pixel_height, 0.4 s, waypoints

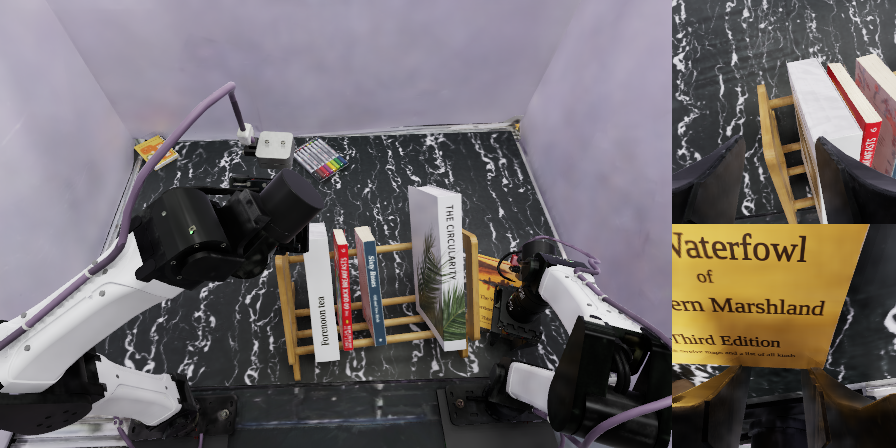R 338 815 249, 1 100 0, 95 -1 -31, 34. L -93 492 333, 7 58 81, 100 0 -8, 50. Camera 830, -1 83 56, 100 2 0

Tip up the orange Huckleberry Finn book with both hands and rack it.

R520314015502455499499 L280222338500500500499
